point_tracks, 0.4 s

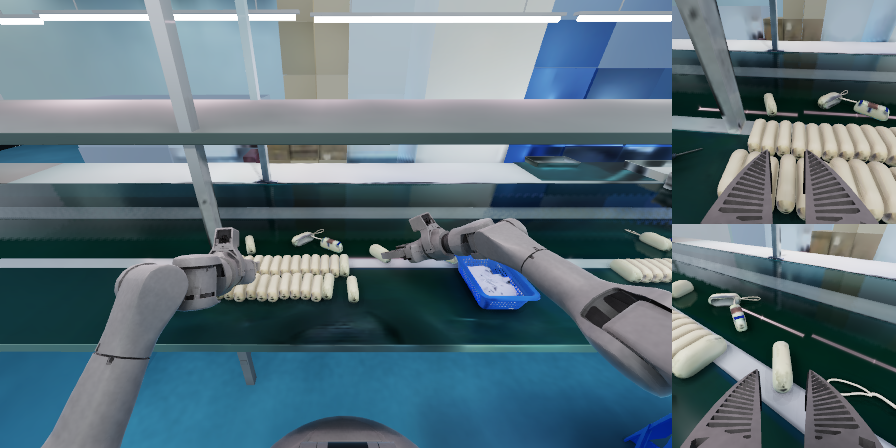R 192 96 928, -45 19 87, 83 -28 49, 60. L -253 119 774, -8 9 99, 100 -5 8, 43. Base. Camera 603, 0 -86 -50
0: (416.9, 248.0, 0.823)
1: (383.3, 256.0, 0.908)
2: (400.4, 248.2, 0.947)
10: (235.3, 268.9, 0.655)
11: (258.7, 265.0, 0.777)
12: (236.3, 266.3, 0.772)
base: (0.000, 0.000, 0.000)

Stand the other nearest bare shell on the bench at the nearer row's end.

0: (410.3, 251.1, 0.850)
1: (378.2, 258.5, 0.935)
2: (395.2, 250.8, 0.974)
10: (235.3, 268.9, 0.655)
11: (258.9, 265.0, 0.777)
12: (236.1, 266.3, 0.772)
base: (0.000, 0.000, 0.001)
